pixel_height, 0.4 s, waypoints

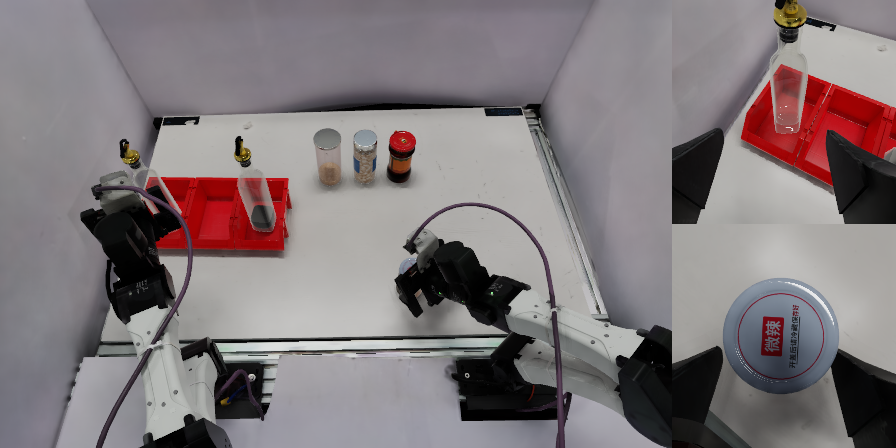R 146 893 392, -50 67 54, 74 0 68, 86. L -412 692 465, -41 18 89, 91 0 41, 85. Camera 952, -3 85 52, 100 4 0

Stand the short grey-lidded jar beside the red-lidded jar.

R412279054502501501501 L138211260500500500501
